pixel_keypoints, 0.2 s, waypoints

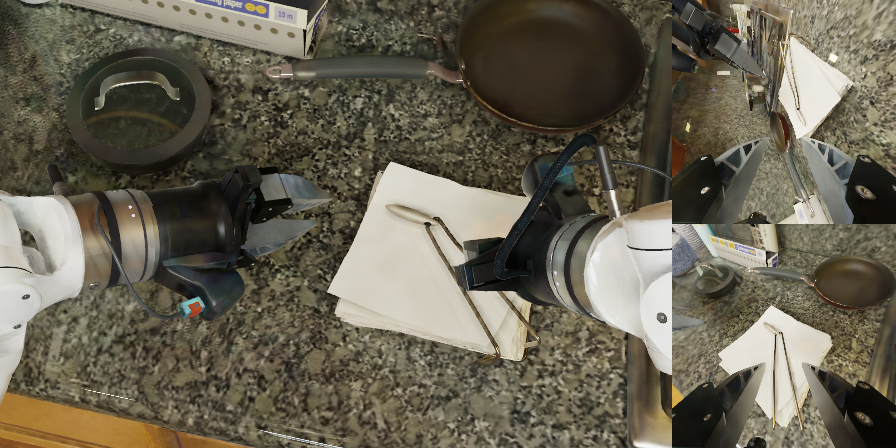R 142 19 907, -27 -6 96, 94 -22 25, 43. L -22 -10 916, 84 -13 52, -38 54 75, 39. Camera 920, 0 -51 -86

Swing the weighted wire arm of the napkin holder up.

R719542504628548506688521504 L351516501462517501486472504
